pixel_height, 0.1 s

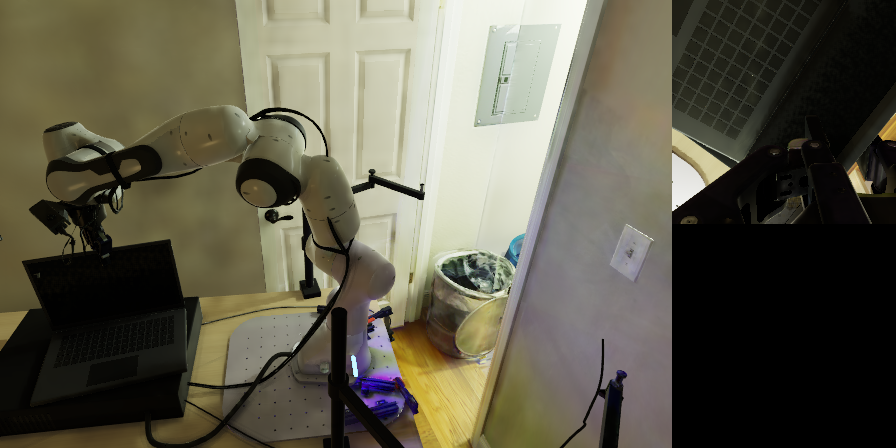R -592 648 903, 0 100 -1, -75 1 66, 19. Camera 954, 0 52 86, 100 0 0

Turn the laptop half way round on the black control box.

R099250332500499501481
